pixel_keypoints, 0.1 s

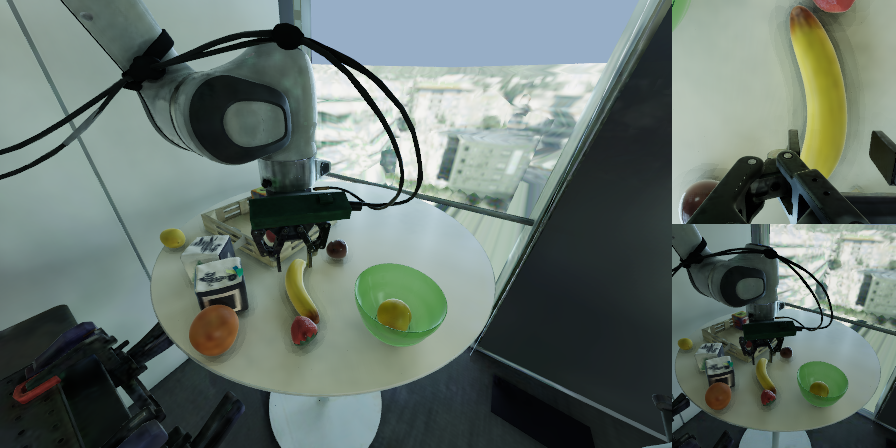R -82 80 459, -3 87 50, -97 10 -24, 56. Camera 377, 3 -87 -50

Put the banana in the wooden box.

R456500533477570529443580529
